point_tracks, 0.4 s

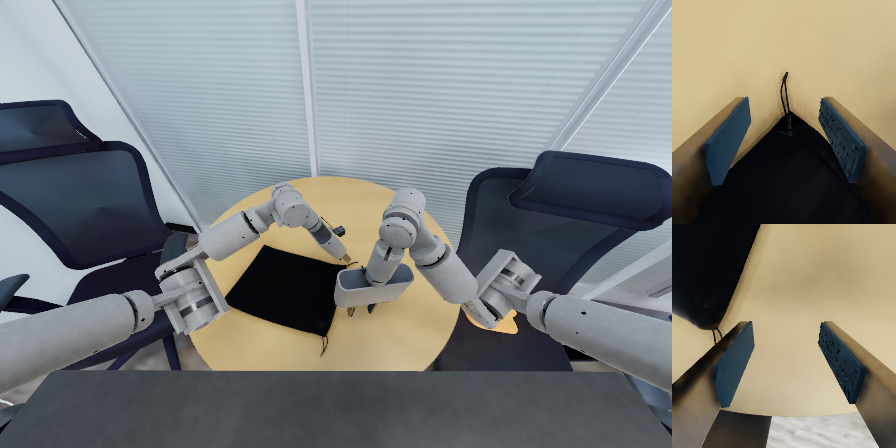R 65 230 571, -10 68 72, 98 -6 20, 47. L 23 99 722, 46 53 71, 49 52 -70, 49. Base. Camera 653, 0 -72 -70
0: (370.2, 289.6, 0.484)
1: (348.1, 312.1, 0.564)
2: (372.1, 308.4, 0.578)
10: (325.3, 235.8, 0.636)
11: (348.3, 259.8, 0.697)
12: (337.8, 247.1, 0.746)
base: (0.000, 0.000, 0.000)

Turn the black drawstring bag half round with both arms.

0: (343.3, 308.7, 0.461)
1: (324.1, 323.1, 0.551)
2: (349.5, 331.7, 0.544)
10: (335.9, 234.9, 0.656)
11: (357.5, 258.1, 0.718)
12: (346.9, 245.5, 0.766)
